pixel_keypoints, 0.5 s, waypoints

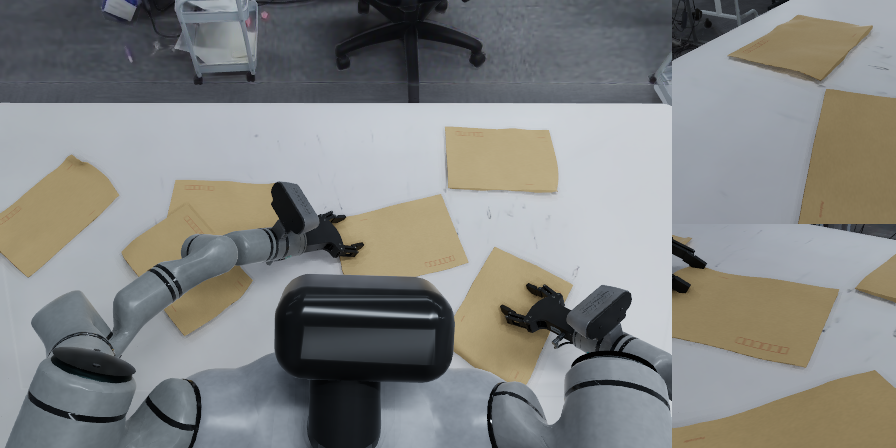R 345 143 965, -46 -26 85, 80 -54 27, 64. L 22 18 1028, 69 -8 72, 49 78 -39, 64. Camera 944, 0 -45 -89

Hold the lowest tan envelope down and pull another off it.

R771689484696664486727624486 L466517479521534481500484482
